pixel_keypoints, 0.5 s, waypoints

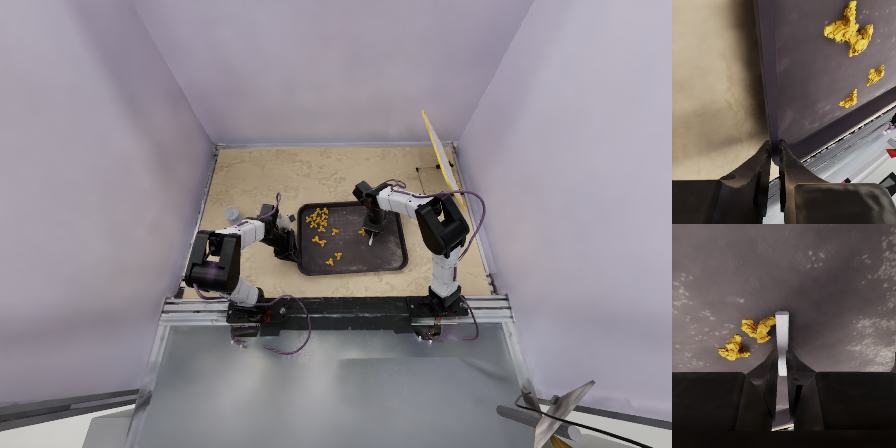R 144 41 1039, 13 38 92, 93 27 -25, 8. L -142 128 989, 52 37 77, 85 -29 -44, 8. Camera 962, 0 -45 -89

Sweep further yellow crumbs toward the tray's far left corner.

R512489512514508508518509510 L440537499464551501460553496
